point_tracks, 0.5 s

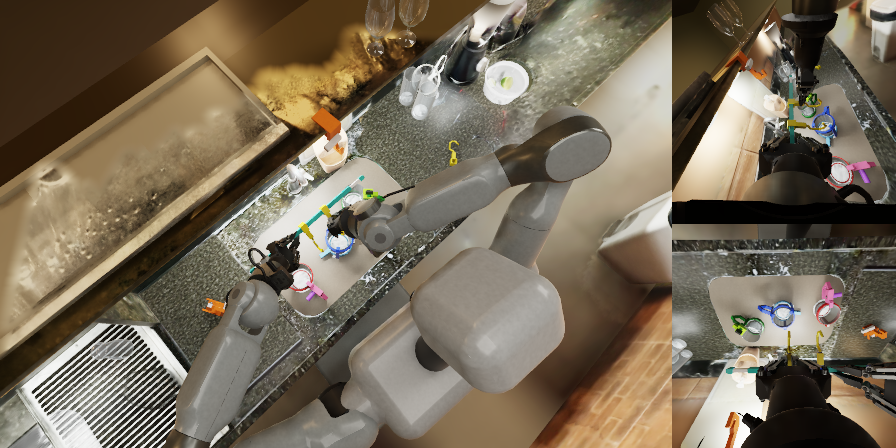R -14 -16 1053, -33 -9 94, -73 65 -20, 11. L -106 29 1019, 23 -50 83, 59 76 29, 12. Camera 1272, 0 -29 -96
0: (346.5, 221.6, 0.941)
1: (335.1, 214.5, 1.057)
2: (326.8, 221.8, 1.050)
10: (280.4, 261.0, 0.919)
11: (299.9, 239.4, 1.024)
12: (292.6, 230.5, 1.015)

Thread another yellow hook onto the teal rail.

0: (341.7, 226.0, 0.937)
1: (329.3, 219.6, 1.052)
2: (324.0, 224.3, 1.048)
10: (280.5, 261.1, 0.919)
11: (298.6, 237.8, 1.022)
12: (294.0, 232.2, 1.017)
